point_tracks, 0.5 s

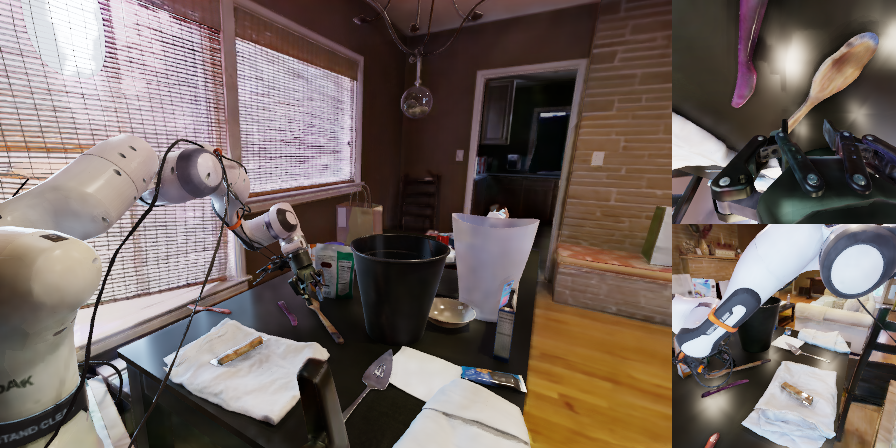R -68 255 1094, 37 91 -18, 69 -15 70, 49. Camera 533, 1 -98 -22
0: (302.9, 266.7, 1.115)
1: (307.8, 303.6, 1.070)
2: (323.1, 297.2, 1.119)

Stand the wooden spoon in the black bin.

0: (305.9, 273.8, 1.112)
1: (310.9, 311.2, 1.066)
2: (326.3, 304.3, 1.116)
